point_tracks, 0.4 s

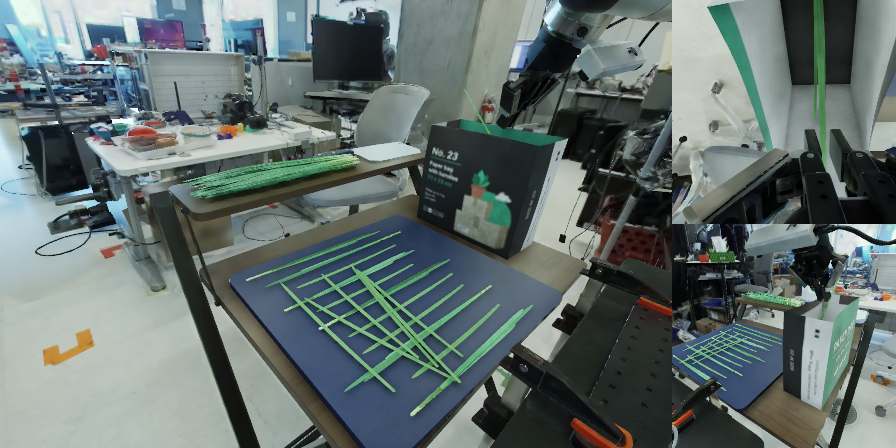R 334 -202 651, -16 60 78, -85 32 -42, 16. Camera 361, 4 -89 -46
0: (548.2, 59.5, 0.558)
1: (513.3, 118.5, 0.659)
2: (501.8, 122.0, 0.644)

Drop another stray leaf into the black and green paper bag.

0: (543.8, 41.0, 0.528)
1: (511.4, 107.9, 0.627)
2: (497.0, 111.8, 0.608)
